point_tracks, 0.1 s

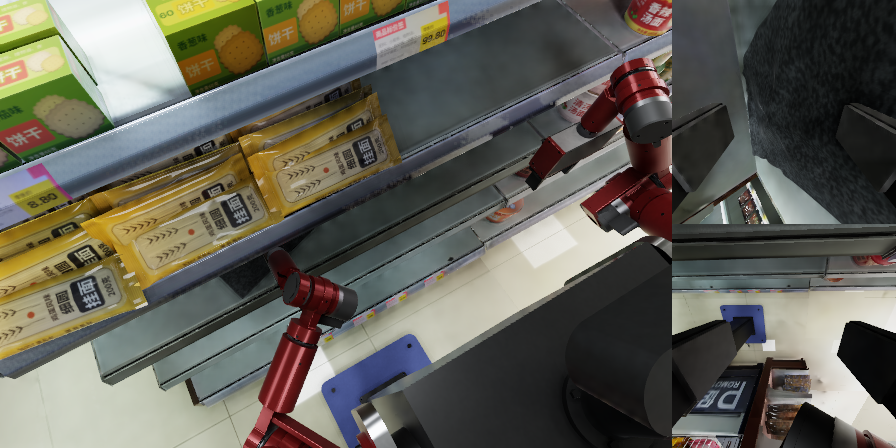R 462 -108 871, 0 44 90, 88 -42 20, 78. L -168 10 893, -37 -35 86, 31 83 47, 78. Camera 1173, 0 -42 -91
0: (579.2, 139.2, 0.764)
1: (531.5, 183.0, 0.862)
2: (566.6, 165.2, 0.881)
10: (273.4, 250.4, 0.790)
11: (268.9, 245.9, 0.916)
12: (251.4, 209.8, 0.870)

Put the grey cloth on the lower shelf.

10: (273.3, 249.8, 0.791)
11: (268.9, 245.4, 0.917)
12: (251.9, 209.1, 0.871)
